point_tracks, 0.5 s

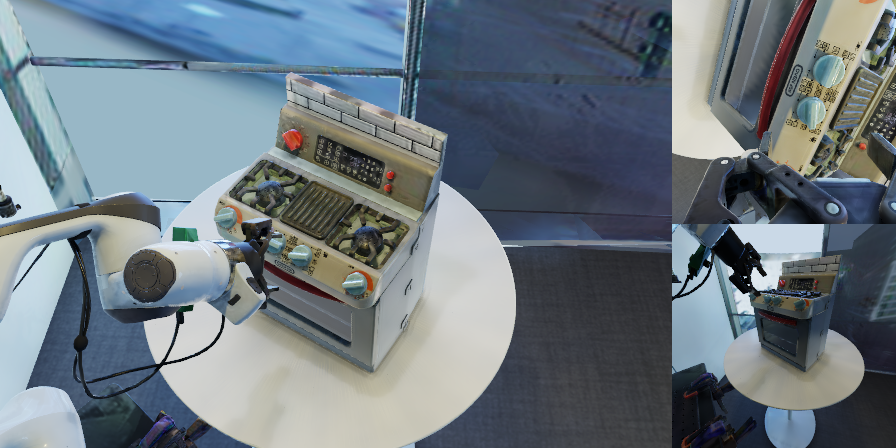R -105 67 1159, 39 0 92, 7 -100 -3, 88. Camera 1338, 0 -65 -76
0: (240.7, 265.6, 1.048)
1: (274.1, 292.6, 1.160)
2: (278.4, 231.2, 1.157)

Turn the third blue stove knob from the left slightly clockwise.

0: (241.2, 263.6, 1.046)
1: (274.9, 290.2, 1.158)
2: (278.8, 228.7, 1.154)
